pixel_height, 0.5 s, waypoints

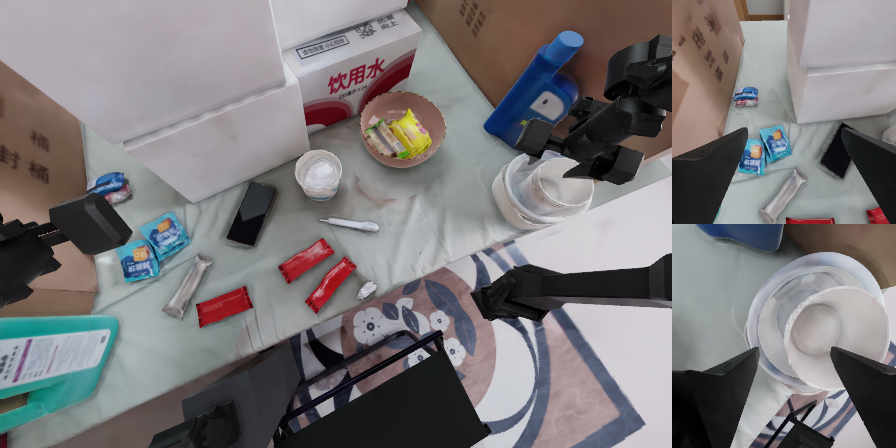R 456 460 285, 17 98 11, 86 -9 -50, 67. L -354 306 113, -27 64 72, 94 0 35, 86. Camera 594, 0 95 32, 100 0 0

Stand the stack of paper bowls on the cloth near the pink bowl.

R538172105500501500474 L067218288500500500500
